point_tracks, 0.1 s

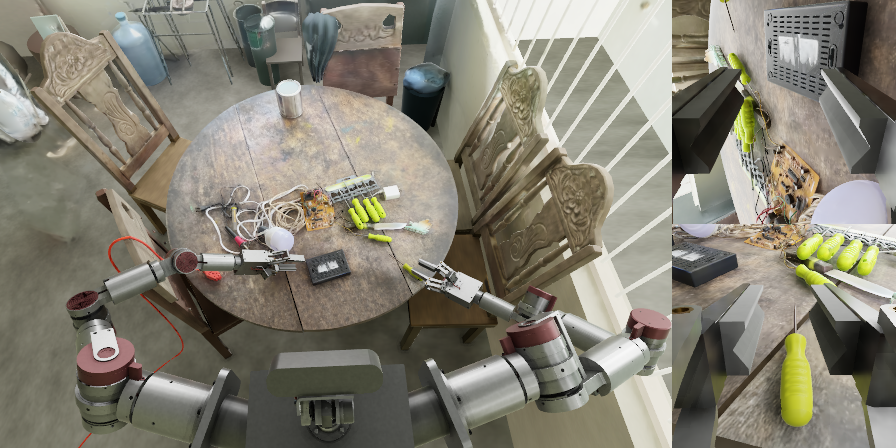R 273 143 1298, -74 -37 56, 63 -67 39, 27. L -128 127 1280, 81 7 59, -52 56 64, 44. Camera 1276, -1 -51 -86
0: (452.2, 284.2, 1.231)
1: (415.1, 272.7, 1.288)
2: (422.9, 262.4, 1.307)
10: (262.7, 262.8, 1.209)
11: (292.2, 268.0, 1.300)
12: (301.1, 258.2, 1.259)

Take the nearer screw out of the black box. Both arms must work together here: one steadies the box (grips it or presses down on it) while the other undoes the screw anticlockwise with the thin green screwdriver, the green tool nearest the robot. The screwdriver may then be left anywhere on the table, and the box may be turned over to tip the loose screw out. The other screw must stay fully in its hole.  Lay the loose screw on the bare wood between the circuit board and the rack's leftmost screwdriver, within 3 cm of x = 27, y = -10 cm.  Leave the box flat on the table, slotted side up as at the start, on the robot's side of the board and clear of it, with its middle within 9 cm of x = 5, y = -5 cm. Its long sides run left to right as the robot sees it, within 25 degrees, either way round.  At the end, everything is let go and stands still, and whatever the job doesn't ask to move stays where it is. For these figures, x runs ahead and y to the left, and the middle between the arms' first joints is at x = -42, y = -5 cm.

0: (452.6, 283.8, 1.228)
1: (415.6, 272.3, 1.287)
2: (423.2, 262.3, 1.305)
10: (262.8, 262.8, 1.209)
11: (292.2, 268.1, 1.300)
12: (301.2, 258.2, 1.259)
